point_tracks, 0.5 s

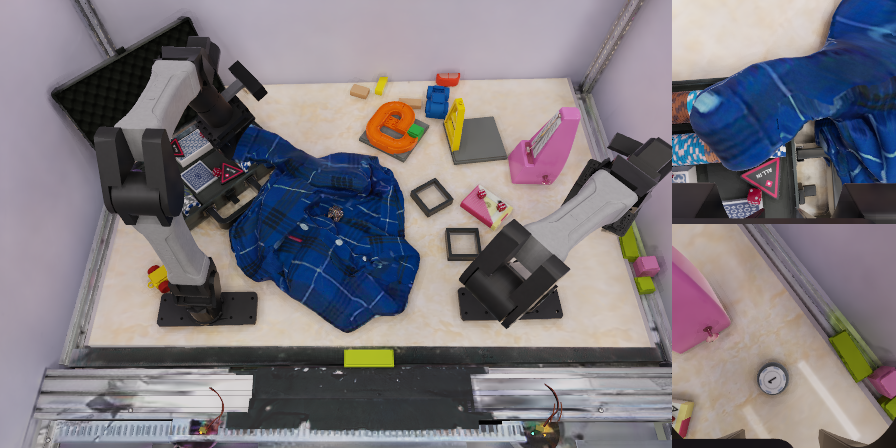R 489 -8 940, 33 2 94, 82 49 -30, 64. L -236 -154 1023, 27 33 90, 61 67 -43, 27. Camera 950, -3 -48 -88
0: (598.1, 218.0, 0.827)
1: (566.2, 209.5, 0.952)
2: (608.3, 230.6, 0.927)
10: (194.4, 122.0, 0.915)
11: (230.5, 158.2, 1.013)
12: (219.3, 144.9, 1.033)

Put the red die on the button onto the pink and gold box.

0: (598.1, 218.0, 0.827)
1: (566.2, 209.5, 0.952)
2: (608.3, 230.4, 0.927)
10: (177.8, 117.3, 0.908)
11: (213.5, 155.0, 1.008)
12: (202.5, 141.3, 1.027)
